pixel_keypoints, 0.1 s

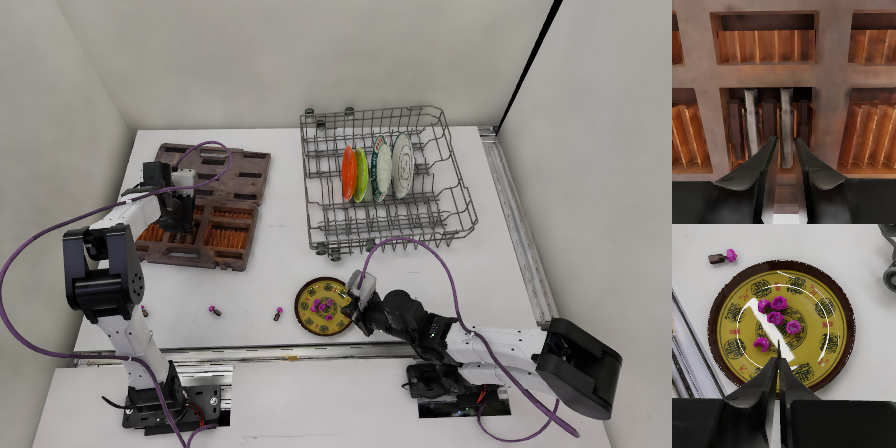R 21 199 959, -79 -19 58, 51 -73 46, 2. L -392 15 1088, 2 11 99, 100 6 -3, 15. Camera 984, 2 -53 -85

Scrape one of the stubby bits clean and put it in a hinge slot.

R554653500508632502510624498 L338497451362504457352503456
